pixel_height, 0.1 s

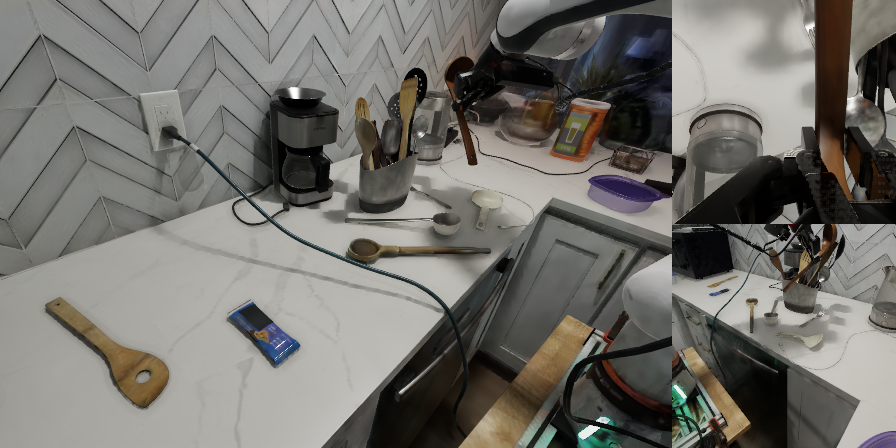R 334 190 881, -23 86 46, -96 -11 -28, 20. Camera 468, 3 54 84, 100 -6 0

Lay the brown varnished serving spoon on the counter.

R479123233470523496480
